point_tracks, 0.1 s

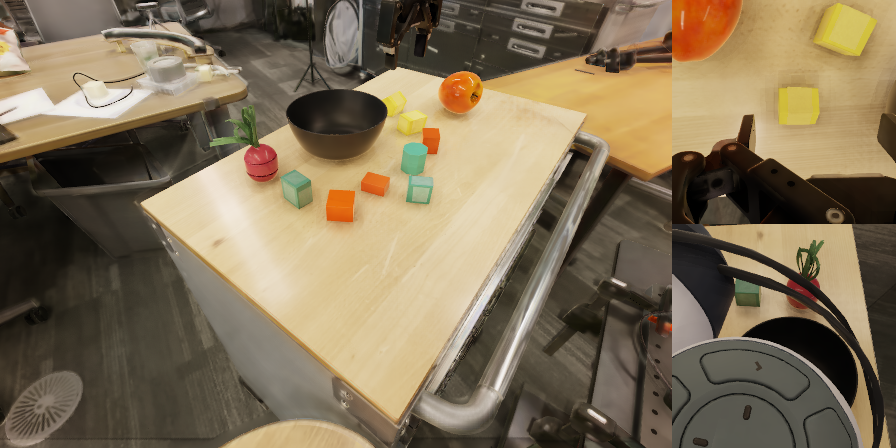R 127 -295 597, 1 71 70, -68 52 -52, 88. Camera 313, -2 -71 -70
0: (415.8, -17.7, 0.513)
1: (421.2, 55.7, 0.625)
2: (387.5, 71.1, 0.569)

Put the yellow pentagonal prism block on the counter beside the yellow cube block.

0: (414.2, -18.6, 0.514)
1: (421.2, 54.5, 0.626)
2: (386.9, 70.4, 0.571)
